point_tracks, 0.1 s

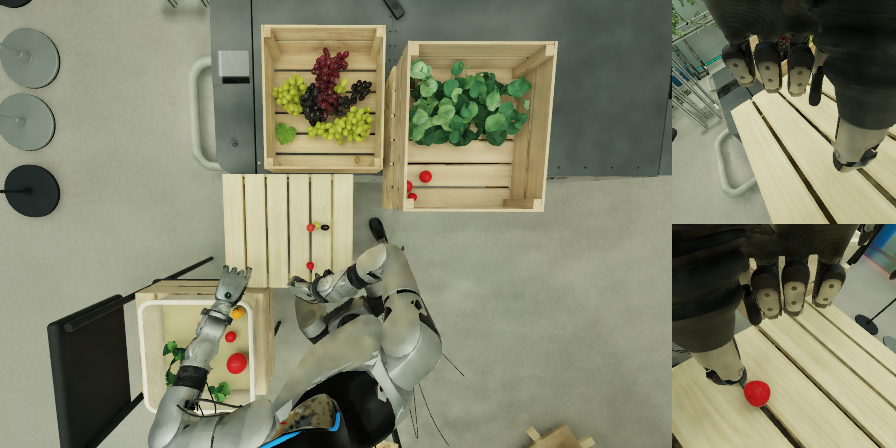R -87 174 821, 9 -16 98, -84 51 16, 49, tips -17 61 143, -17 128 146, -20 81 88, -31 82 80, -48 89 77. L -273 161 755, -4 1 100, 33 -94 2, 55, tips 3 59 144, 2 130 144, 11 84 89, 24 88 82, 39 94 78. Camera 987, 0 10 -99
0: (299.4, 295.7, 0.703)
1: (317.3, 274.1, 0.816)
2: (299.3, 284.5, 0.827)
3: (-0.017, 0.061, 0.143)
4: (-0.017, 0.128, 0.146)
5: (-0.020, 0.081, 0.088)
6: (-0.031, 0.082, 0.080)
7: (-0.048, 0.089, 0.077)
10: (225.8, 289.5, 0.635)
11: (246.1, 267.4, 0.756)
12: (237.3, 291.8, 0.754)
13: (0.003, 0.059, 0.144)
14: (0.002, 0.130, 0.144)
15: (0.011, 0.084, 0.089)
16: (0.024, 0.088, 0.082)
17: (0.039, 0.094, 0.078)

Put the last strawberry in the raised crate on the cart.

0: (299.3, 291.1, 0.710)
1: (316.9, 270.5, 0.823)
2: (299.2, 280.6, 0.833)
10: (225.8, 289.5, 0.635)
11: (246.2, 267.1, 0.756)
12: (237.1, 292.2, 0.754)
14: (0.002, 0.129, 0.144)
